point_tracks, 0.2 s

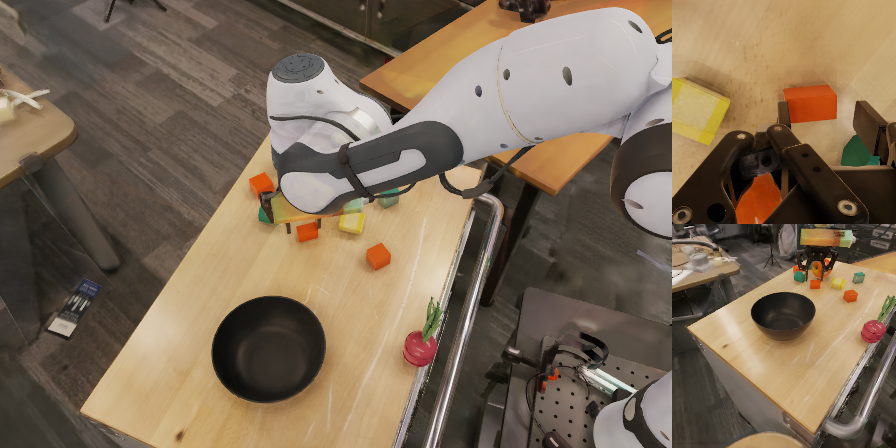R -59 1 970, -2 59 81, -97 17 -15, 51. Camera 817, 0 -60 -80
0: (300.8, 180.7, 0.874)
1: (322.5, 220.9, 0.976)
2: (283.5, 227.8, 0.965)

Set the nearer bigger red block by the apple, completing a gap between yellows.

0: (321.1, 172.8, 0.838)
1: (342.4, 214.4, 0.941)
2: (303.0, 224.8, 0.928)
